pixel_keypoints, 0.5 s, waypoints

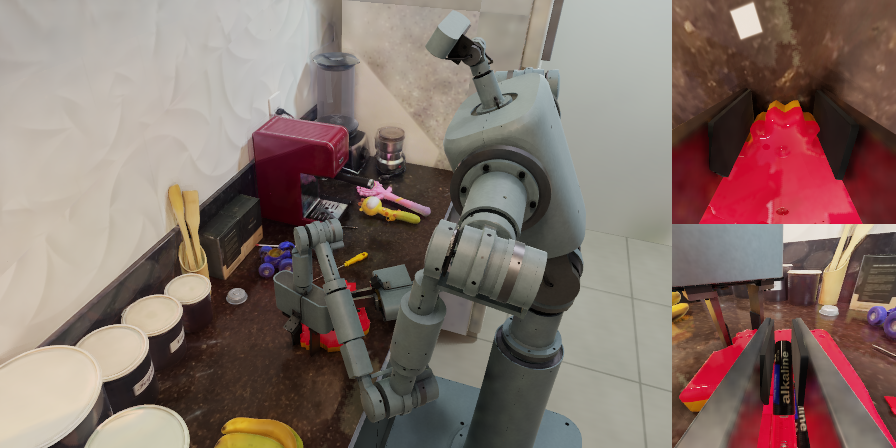R 16 190 1271, -98 18 -4, -14 -55 82, 13. L -71 283 1239, 0 83 56, -78 -35 52, 47. Camera 948, 0 -83 -56

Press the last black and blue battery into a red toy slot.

R553606503506625508504617500 L468620501467673492474679511
